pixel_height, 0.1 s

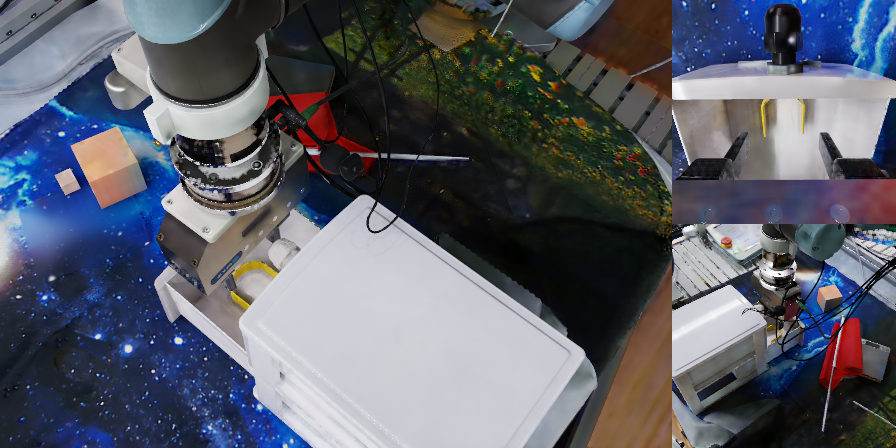R -64 665 335, 6 100 -4, 64 -1 77, 60. Camera 754, 3 87 49, 100 -4 0

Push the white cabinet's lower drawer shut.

R248247111500500500501
